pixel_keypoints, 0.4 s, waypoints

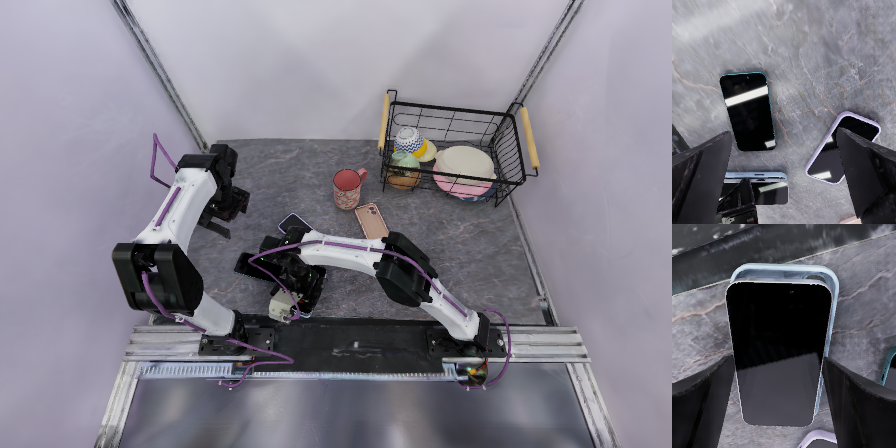R -87 192 839, -6 75 66, -94 -26 21, 71. L -288 -5 813, -31 38 87, 33 -81 48, 84. Camera 854, -3 -50 -87

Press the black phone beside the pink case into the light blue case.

R470559501477605505461597493 L398469500408474502387523497
